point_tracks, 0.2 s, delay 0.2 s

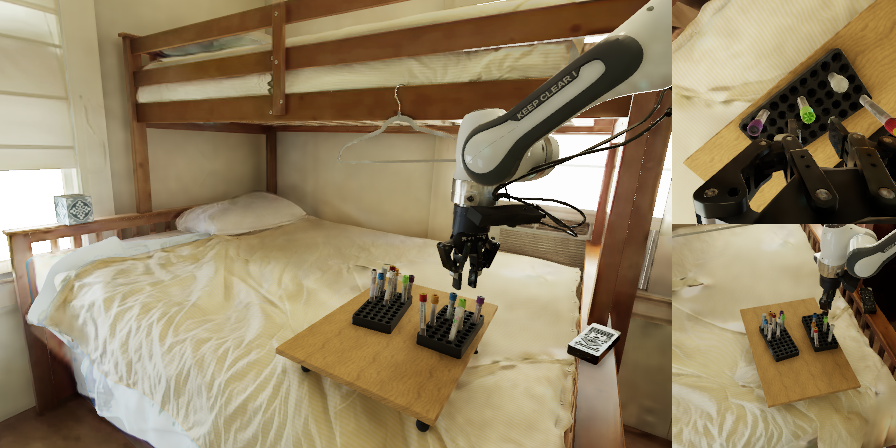R 271 124 764, -3 98 22, -96 3 -28, 34. Camera 617, 3 -98 -22
0: (470.8, 227.2, 0.738)
1: (475.6, 281.6, 0.771)
2: (453.5, 283.6, 0.756)

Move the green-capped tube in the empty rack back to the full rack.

0: (469.8, 233.8, 0.741)
1: (474.4, 287.7, 0.775)
2: (452.6, 289.8, 0.760)
